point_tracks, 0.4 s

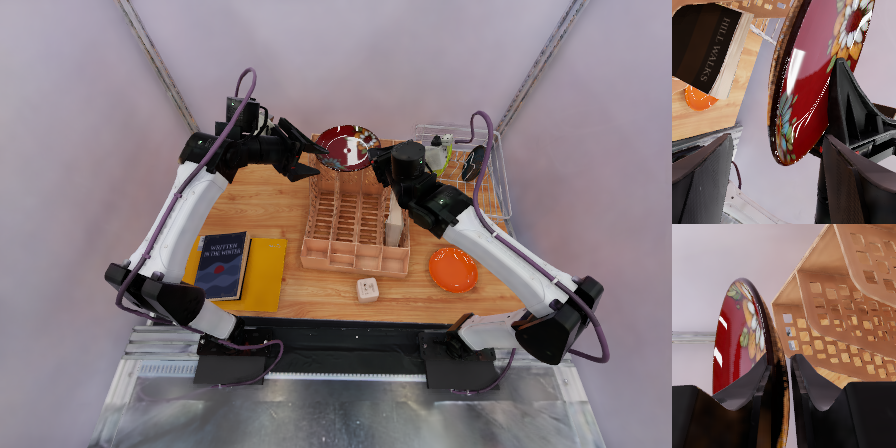R 92 -170 668, -10 -70 71, 39 63 68, 10. L -43 -146 638, 69 -16 70, 41 -71 -57, 47. Camera 855, -1 -51 -86
0: (385.8, 182.8, 0.583)
1: (372.7, 147.8, 0.657)
2: (376.4, 157.7, 0.678)
10: (272.4, 160.2, 0.553)
11: (322.8, 147.3, 0.619)
12: (311.8, 172.1, 0.657)

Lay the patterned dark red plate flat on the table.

0: (385.9, 182.7, 0.583)
1: (373.3, 149.4, 0.661)
2: (375.8, 156.1, 0.674)
10: (280.1, 161.0, 0.571)
11: (328.9, 149.4, 0.635)
12: (318.1, 173.5, 0.673)
